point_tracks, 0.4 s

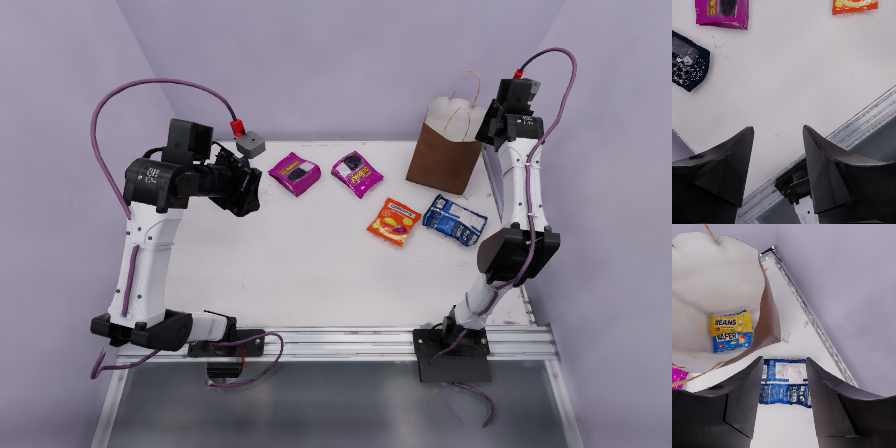R 423 -228 878, 42 -29 86, 86 42 -28, 45. L -196 -58 731, 41 -7 91, 78 54 -31, 53. Camera 969, 1 -49 -87
0: (495.6, 141.2, 0.775)
1: (484.0, 133.5, 0.887)
2: (508.4, 142.0, 0.869)
10: (204.6, 197.7, 0.622)
11: (258.5, 206.3, 0.719)
12: (235.3, 189.3, 0.742)

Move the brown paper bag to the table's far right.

done
